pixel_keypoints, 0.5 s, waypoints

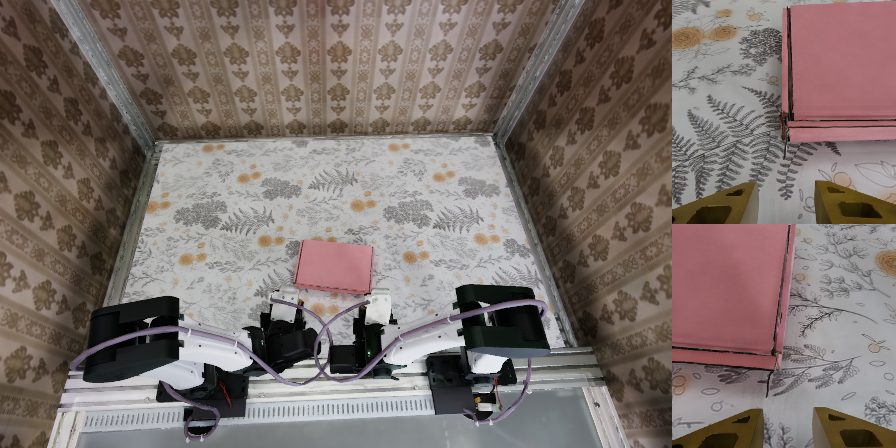R 92 202 915, 3 -43 90, 100 0 -3, 19. L -113 191 923, 8 -49 87, 99 11 -3, 20. Camera 935, 1 -52 -86

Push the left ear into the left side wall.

R540676499527622498546623498 L441655456459610469446607469
